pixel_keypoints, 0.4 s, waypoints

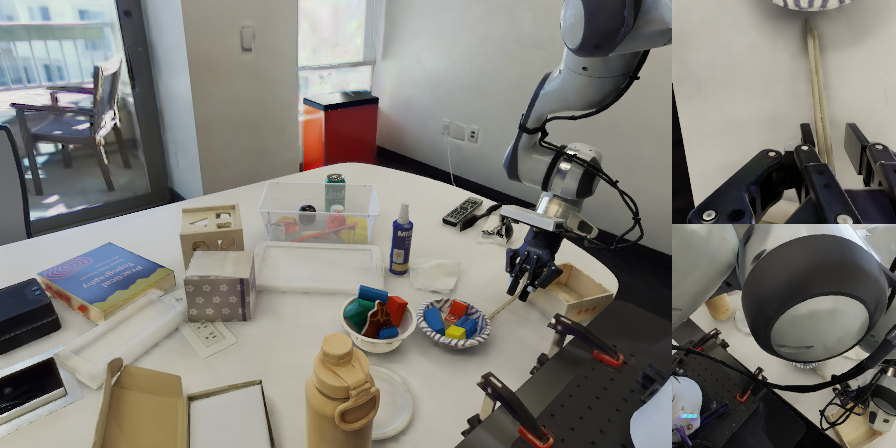R 407 155 998, -39 92 7, -46 -26 85, 29. Camera 644, 3 -88 -48

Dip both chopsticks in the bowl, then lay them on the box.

R704530495690611496673598496
